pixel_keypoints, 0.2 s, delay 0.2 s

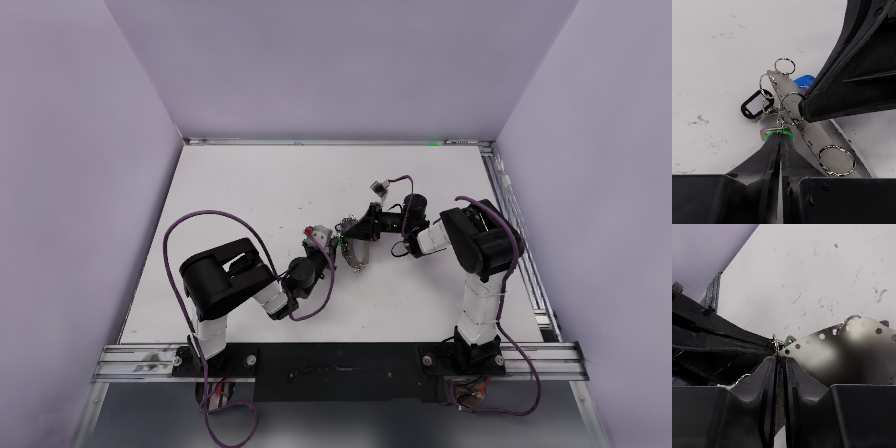R 35 22 878, -99 -7 13, 15 -21 97, 2. L -3 45 877, 44 -73 52, 89 29 -35, 3. Camera 854, 0 -52 -86

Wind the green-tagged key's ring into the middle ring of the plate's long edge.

R556517501513511509514509499 L478576494501525495495522492
